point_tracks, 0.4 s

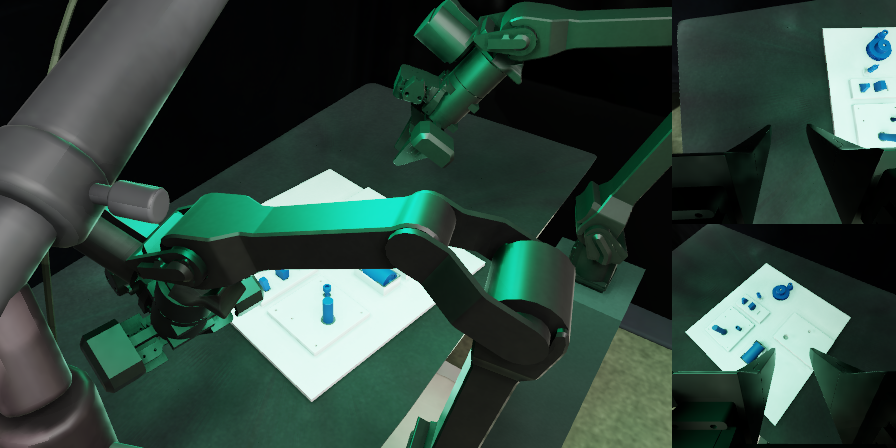R 100 -111 869, -59 58 56, 13 -62 77, 39. L -189 133 658, -33 45 83, 74 -42 52, 40. Camera 652, 0 -78 -63
0: (457.0, 96.3, 0.801)
1: (400.6, 162.0, 0.846)
2: (402.1, 141.7, 0.892)
10: (183.5, 304.1, 0.559)
11: (195.3, 325.8, 0.674)
12: (149.3, 352.8, 0.643)

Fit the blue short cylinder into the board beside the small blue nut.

0: (470.8, 93.7, 0.807)
1: (410.7, 155.9, 0.853)
2: (413.1, 135.7, 0.898)
10: (183.6, 304.1, 0.559)
11: (195.3, 325.9, 0.674)
12: (149.4, 352.9, 0.643)
